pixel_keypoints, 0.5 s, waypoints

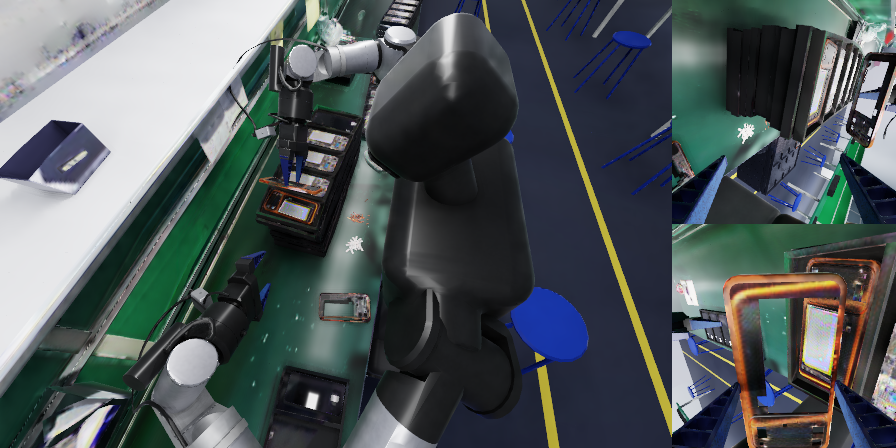R -124 -121 725, -18 94 30, 22 -26 94, 78. L -176 114 634, 15 -44 88, -1 -89 -45, 96. Camera 884, 0 -52 -86

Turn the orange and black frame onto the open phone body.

R463363513459427613468413537 L425618554442561604444630527
